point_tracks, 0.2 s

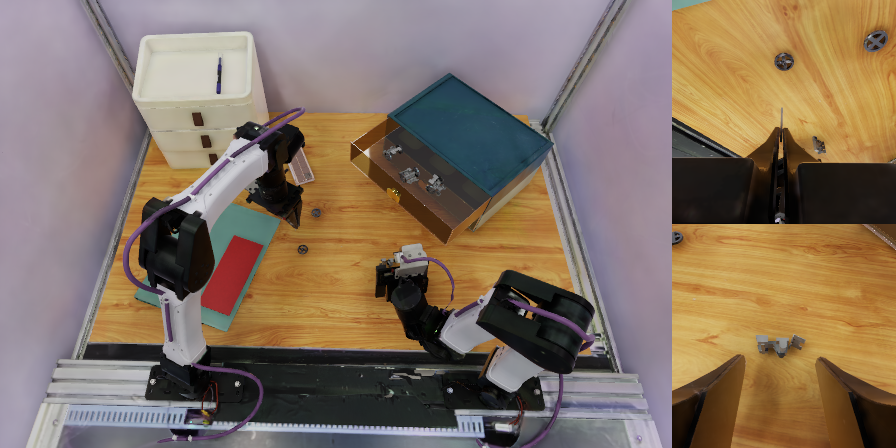R 132 101 999, -16 -68 72, 99 -15 9, 61. L -96 -4 968, 1 50 87, 53 -74 42, 1. Camera 957, -1 -51 -86
0: (408.0, 310.8, 0.913)
1: (376.1, 270.7, 0.995)
2: (410.4, 265.3, 1.002)
10: (286.8, 191.7, 0.864)
11: (295.4, 218.8, 0.972)
12: (290.1, 225.6, 0.964)

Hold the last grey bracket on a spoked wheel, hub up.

0: (407.2, 309.7, 0.910)
1: (375.7, 268.1, 0.990)
2: (410.9, 263.1, 0.996)
10: (286.8, 191.7, 0.864)
11: (295.3, 218.8, 0.972)
12: (290.2, 225.4, 0.964)
